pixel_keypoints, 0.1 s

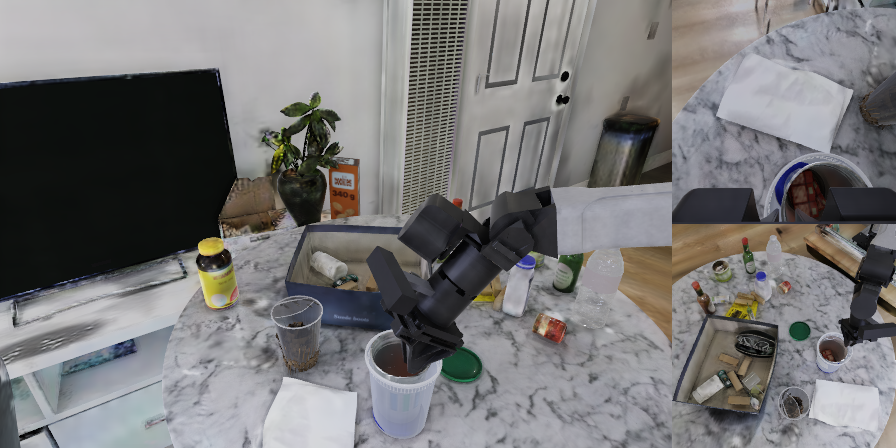R 110 196 559, -54 76 35, -21 -52 83, 14. Camera 588, -3 -89 -45

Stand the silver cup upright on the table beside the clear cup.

R633623504583727501573694508
